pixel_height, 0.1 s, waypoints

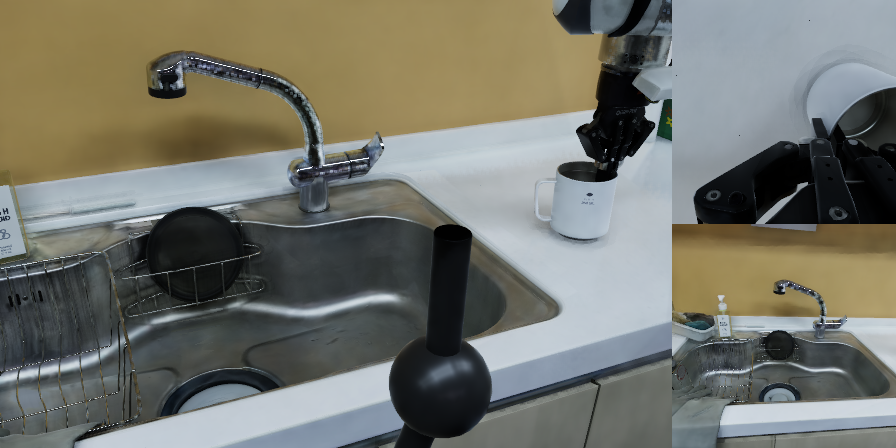R 410 361 877, 0 100 0, -92 -1 -40, 6. Camera 742, 0 45 89, 100 0 0

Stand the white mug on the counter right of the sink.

R608176380500500499494
